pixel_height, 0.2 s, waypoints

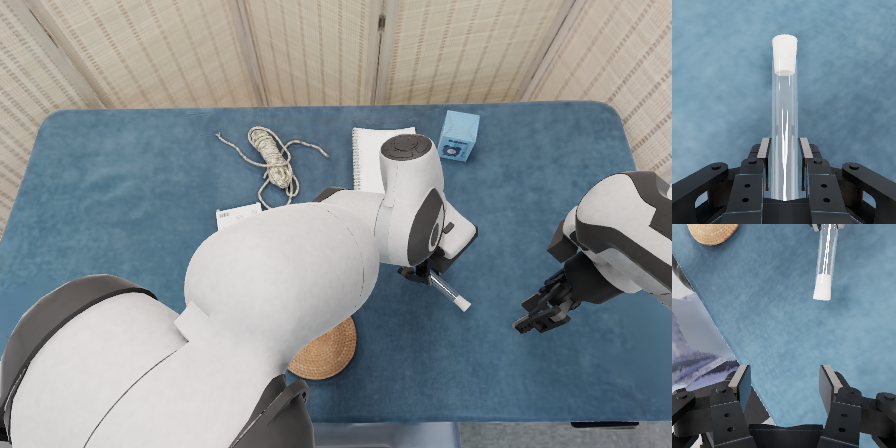R 303 710 150, -44 86 -25, 56 48 68, 50. L 172 810 252, 25 93 -25, -70 0 -71, 19. Camera 871, -1 92 40, 100 1 0

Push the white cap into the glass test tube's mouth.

R540322169505498494501 L433272040501496501482
